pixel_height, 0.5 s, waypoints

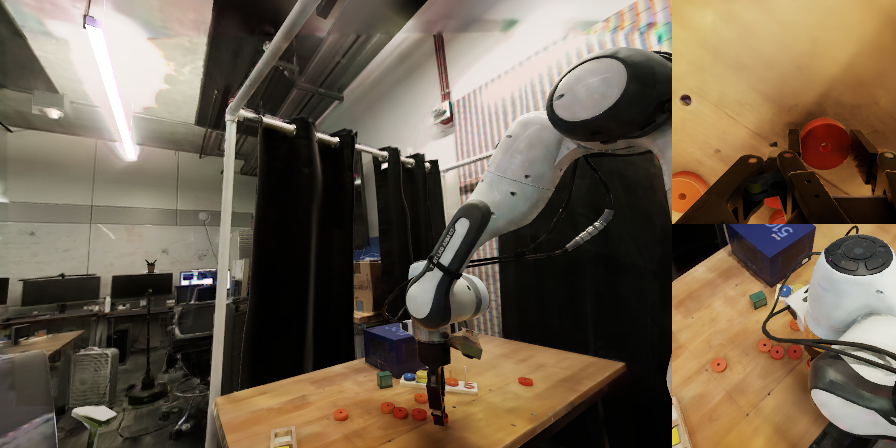R 215 350 671, 1 100 0, -42 0 -91, 36. Camera 379, 1 -14 99, 100 5 0

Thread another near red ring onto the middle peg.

R438388055499499500464
